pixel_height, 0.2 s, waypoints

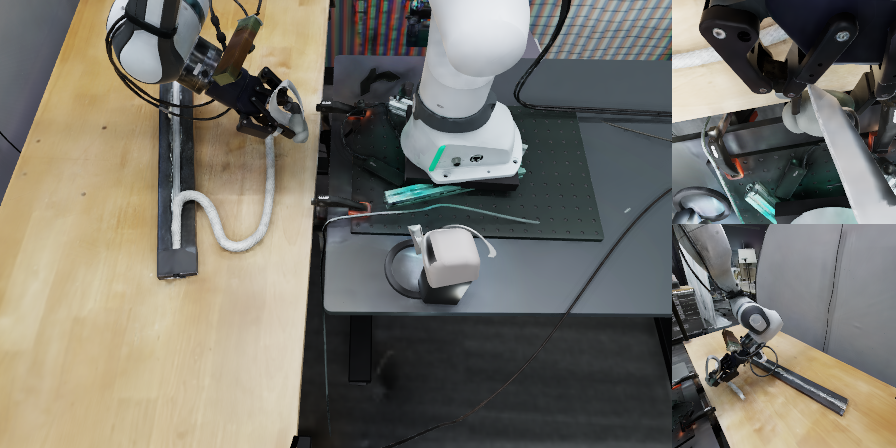R -82 781 610, 81 55 -20, 25 -1 97, 49. Camera 867, 0 89 45, 100 0 0

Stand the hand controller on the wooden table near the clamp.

R294123050500496498460
